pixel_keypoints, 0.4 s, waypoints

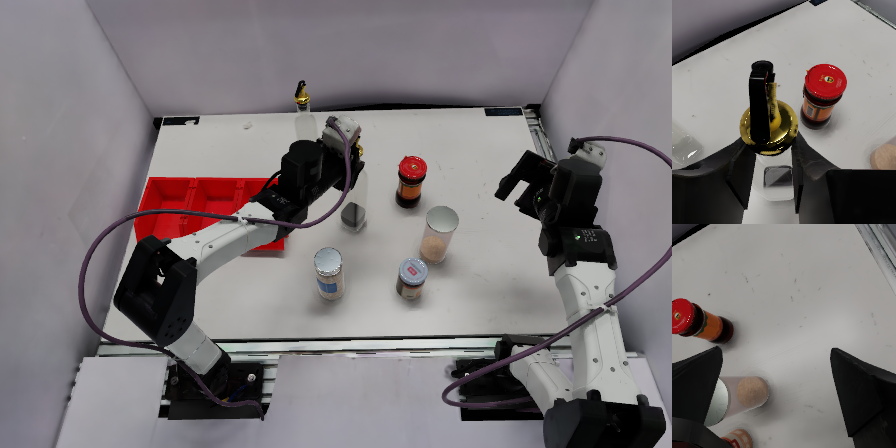R 373 -68 846, 17 -51 84, 91 40 6, 86. L 39 -136 916, 60 -56 57, 80 50 -34, 29. Camera 952, -4 -52 -85

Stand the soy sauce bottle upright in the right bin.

R702495500 L481423442521386456513379445
